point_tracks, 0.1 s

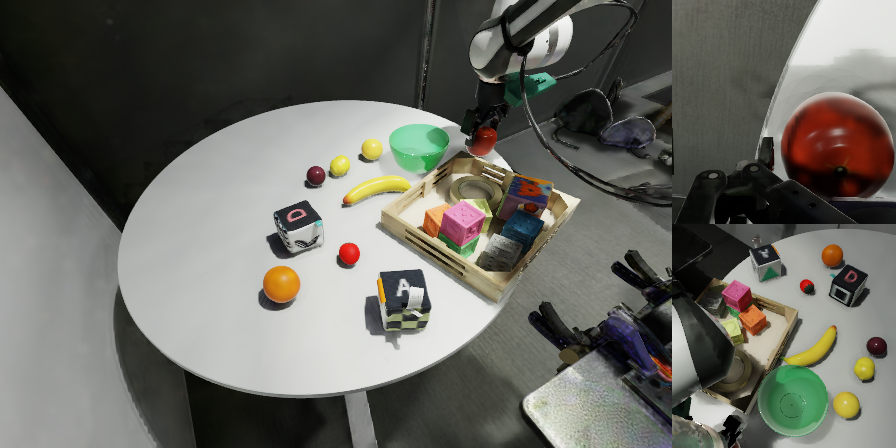R 386 -224 881, 9 69 71, -84 44 -33, 88. Camera 547, -9 -69 -72
0: (491.6, 96.5, 0.795)
1: (494.2, 133.0, 0.898)
2: (466.2, 147.5, 0.863)

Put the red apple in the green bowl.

0: (492.3, 95.5, 0.793)
1: (494.8, 132.2, 0.896)
2: (466.8, 146.7, 0.860)
